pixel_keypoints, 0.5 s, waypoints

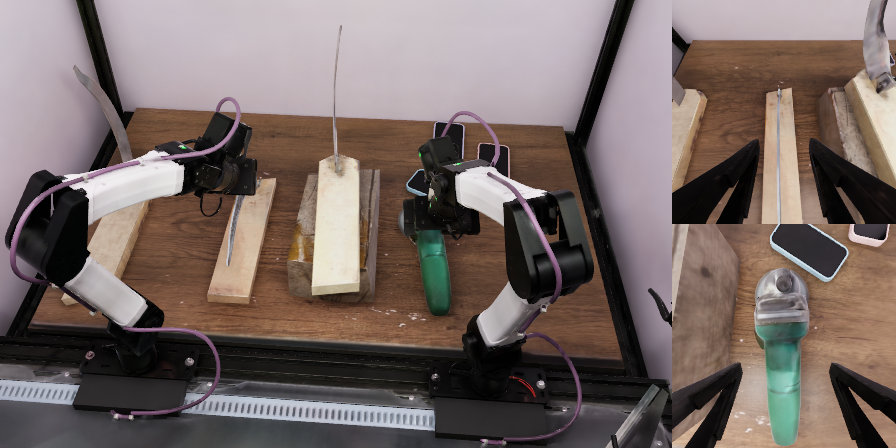R 194 6 1326, 0 31 95, 100 -1 1, 88. L -189 -90 1316, 12 -3 99, 99 5 -11, 49. Camera 1045, 0 -71 -70

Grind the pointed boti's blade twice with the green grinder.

R609474500570505500628504500 L514461492533466501477452485
